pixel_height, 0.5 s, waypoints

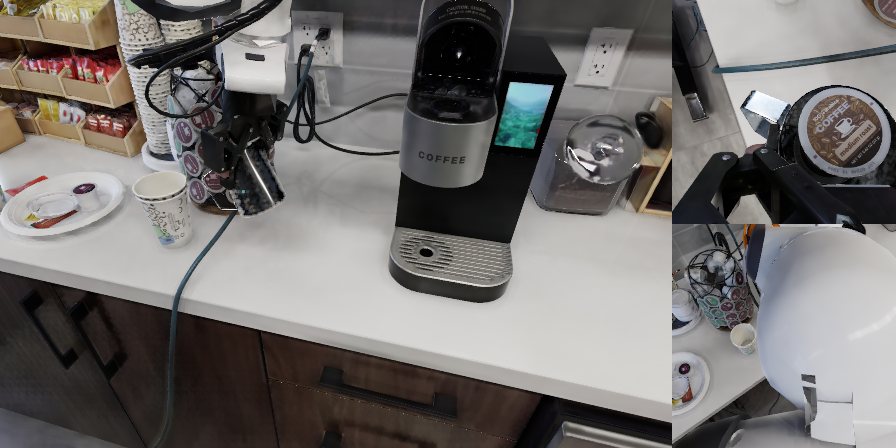R -135 306 532, -19 98 11, 54 1 84, 70. Camera 490, 0 60 80, 100 0 0

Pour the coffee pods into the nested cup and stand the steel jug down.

R195153193473470441459
